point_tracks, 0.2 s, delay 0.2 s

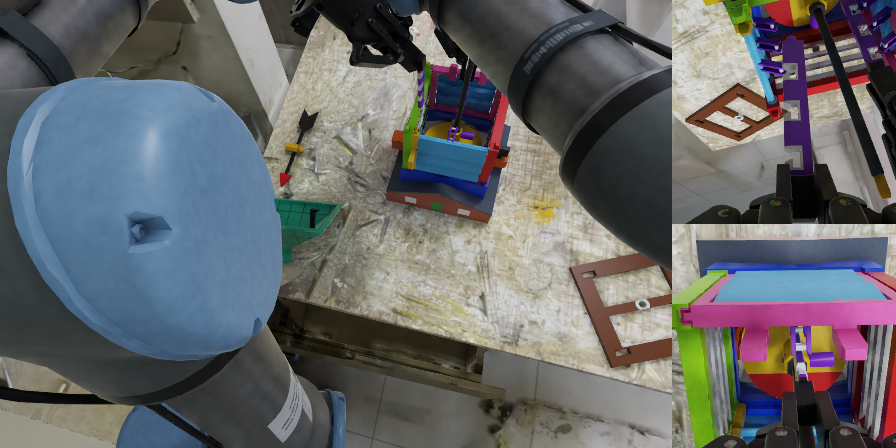R 227 -262 754, 9 51 86, 94 24 -24, 11. L 113 -244 652, 75 45 47, 43 -89 16, 14. Camera 885, -13 -40 -91
0: (482.2, 6.0, 0.652)
1: (459.1, 69.9, 0.758)
2: (477.6, 72.8, 0.751)
10: (352.6, 3.5, 0.595)
11: (417.0, 50.0, 0.654)
12: (407.6, 69.0, 0.649)

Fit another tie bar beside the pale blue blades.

0: (482.2, 7.7, 0.654)
1: (462.5, 71.7, 0.759)
2: (474.3, 73.5, 0.754)
10: (351.3, 0.4, 0.601)
11: (413.1, 50.4, 0.660)
12: (408.5, 61.1, 0.656)
